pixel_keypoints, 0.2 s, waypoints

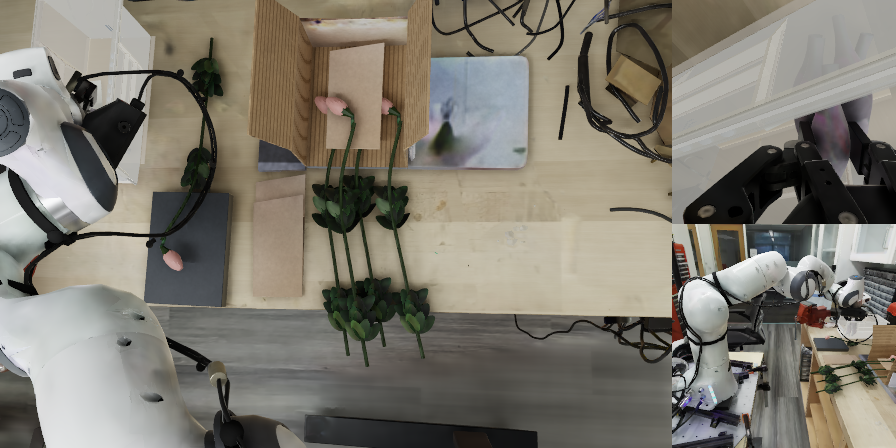R -403 -162 881, -19 -18 97, -52 85 6, 29. Camera 865, -15 -12 -98

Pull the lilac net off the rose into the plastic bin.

R224347500253329501239365500
